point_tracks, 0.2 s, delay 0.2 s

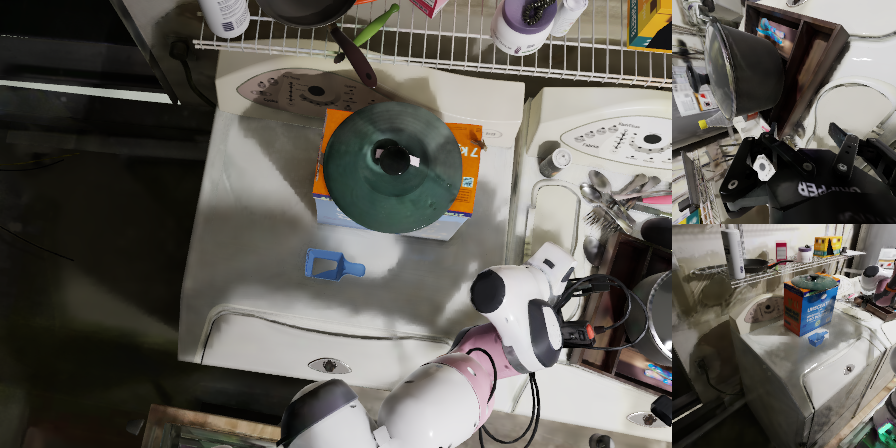R 484 128 1292, 71 5 70, -69 20 69, 88. Camera 1401, 0 -22 -98
0: (552.4, 289.8, 1.208)
1: (608.7, 285.1, 1.254)
2: (556.2, 292.4, 1.329)

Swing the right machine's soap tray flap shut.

0: (545.6, 295.1, 1.177)
1: (603.1, 292.4, 1.225)
2: (549.3, 300.2, 1.298)
